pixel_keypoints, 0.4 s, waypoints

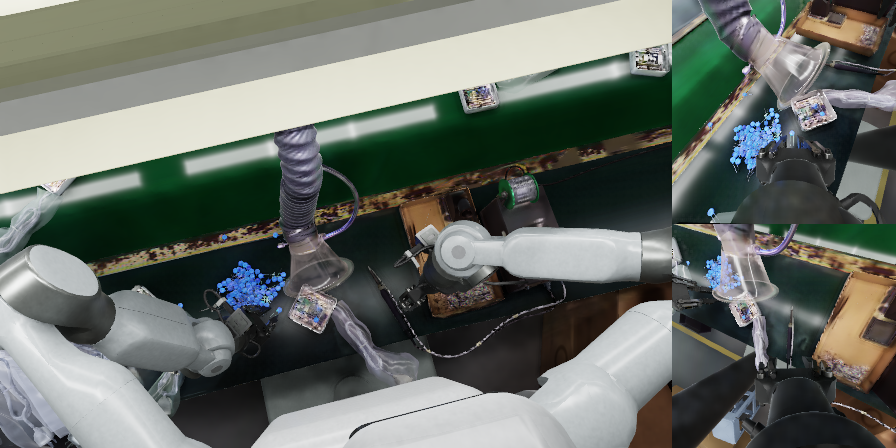R 166 169 1094, -16 43 89, 78 -50 38, 60. L -150 211 1176, 30 -8 95, 69 70 -16, 24. Camera 1235, 0 -23 -97

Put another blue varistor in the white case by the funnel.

R593588500561631499589599501 L418652520448643517434620518
